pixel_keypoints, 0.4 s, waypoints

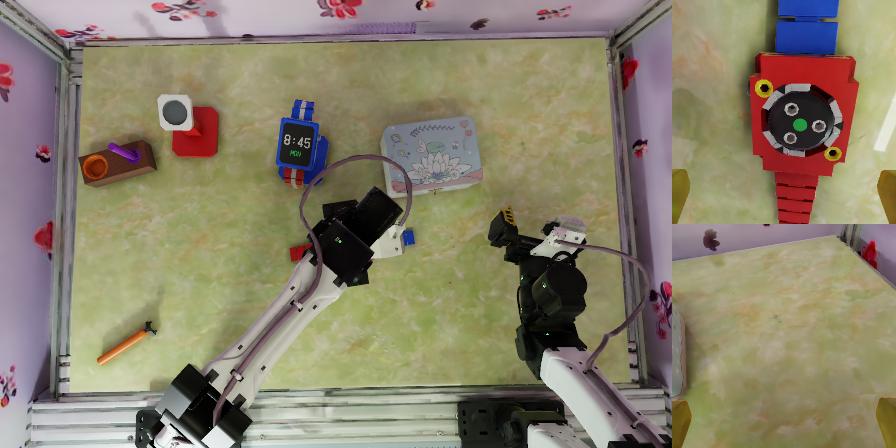R 365 -13 781, 19 -85 49, 97 22 2, 93. L 20 35 790, 5 -2 100, 16 99 1, 93. Camera 862, 0 -9 -100

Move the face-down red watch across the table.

R700578500 L513535519517577512509489519
